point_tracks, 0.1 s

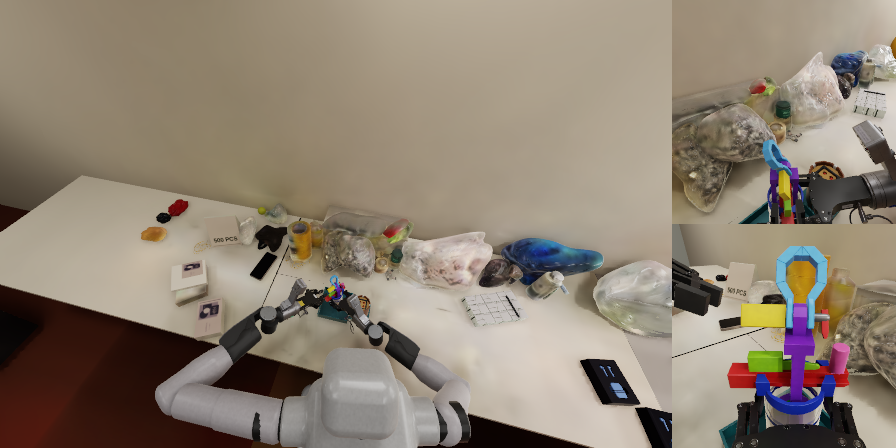R 3 341 1205, -63 -45 64, 77 -47 42, 62. L -58 302 1097, 73 -18 66, 62 59 -52, 18. Camera 1269, 2 -65 -76
0: (353.6, 312.5, 1.128)
1: (330.0, 300.8, 1.188)
2: (343.2, 290.6, 1.223)
10: (299.8, 304.5, 1.017)
11: (325.3, 297.0, 1.087)
12: (320.1, 290.4, 1.107)

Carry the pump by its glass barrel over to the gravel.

0: (353.7, 310.7, 1.116)
1: (330.6, 298.0, 1.176)
2: (342.4, 289.1, 1.206)
10: (299.8, 304.5, 1.017)
11: (325.2, 297.0, 1.087)
12: (320.1, 290.5, 1.106)
